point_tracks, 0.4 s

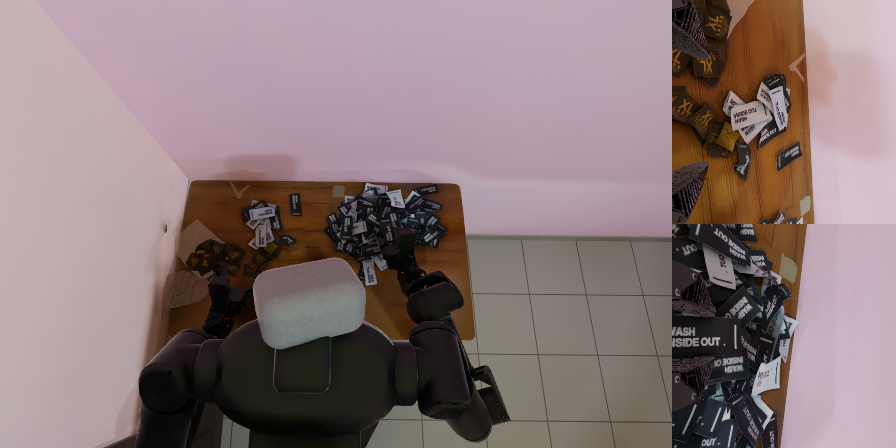R 171 22 1246, -13 -53 84, 99 -15 6, 38. L -280 129 1167, 11 -60 79, 99 13 -4, 92. Camera 1268, 1 -31 -95
0: (398.1, 252.7, 1.146)
1: (379.5, 232.1, 1.245)
2: (396.9, 229.4, 1.248)
10: (232.0, 295.4, 1.072)
11: (262.9, 268.7, 1.165)
12: (227.0, 263.7, 1.170)

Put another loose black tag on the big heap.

0: (393.5, 244.0, 1.170)
1: (372.4, 224.8, 1.266)
2: (394.2, 220.7, 1.271)
